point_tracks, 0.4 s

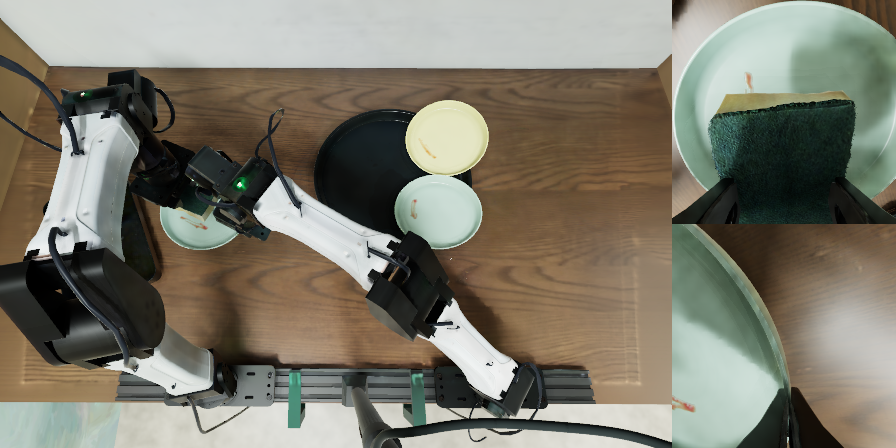R -179 -3 731, -28 20 94, 87 46 16, 3. L -279 -56 676, 0 33 94, 40 -87 30, 42. Camera 787, 0 -32 -95
0: (249.0, 207.8, 0.618)
1: (240.4, 219.9, 0.729)
2: (250.9, 225.2, 0.733)
10: (153.1, 161.8, 0.563)
11: (192.5, 179.6, 0.686)
12: (175.0, 207.9, 0.667)

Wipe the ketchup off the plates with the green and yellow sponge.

0: (249.0, 207.8, 0.618)
1: (241.1, 220.2, 0.729)
2: (250.3, 224.9, 0.733)
10: (153.6, 157.4, 0.563)
11: (191.7, 178.6, 0.684)
12: (177.2, 202.0, 0.668)
